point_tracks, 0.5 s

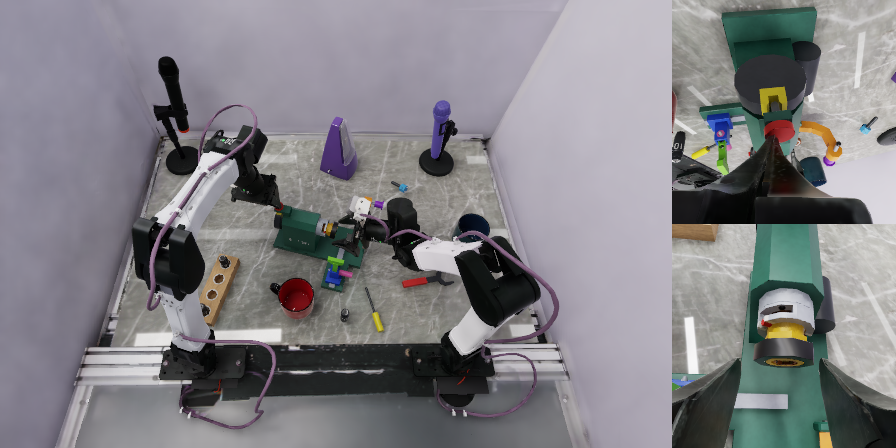R 10 20 984, -93 -12 34, 25 -89 38, 65. L -159 -48 948, 9 39 92, 25 -90 36, 0. Camera 978, 3 -51 -86
0: (383.9, 237.4, 0.943)
1: (335.9, 246.1, 0.968)
2: (343.8, 217.4, 1.000)
10: (261.1, 182.0, 0.838)
11: (275.3, 201.7, 0.952)
12: (272.9, 208.6, 0.945)

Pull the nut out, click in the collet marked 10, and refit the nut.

0: (378.0, 235.8, 0.949)
1: (330.5, 244.0, 0.975)
2: (339.0, 215.7, 1.008)
10: (261.8, 182.7, 0.846)
11: (275.0, 202.9, 0.959)
12: (272.6, 209.6, 0.951)
